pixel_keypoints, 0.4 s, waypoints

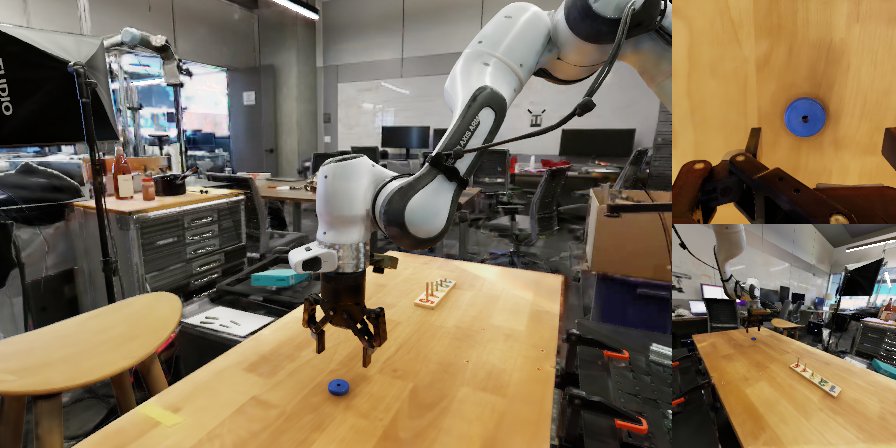R 12 234 700, 0 98 20, 87 10 -49, 88. Camera 435, 0 -98 -21

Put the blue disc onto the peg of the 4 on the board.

R502643510478725511528751512
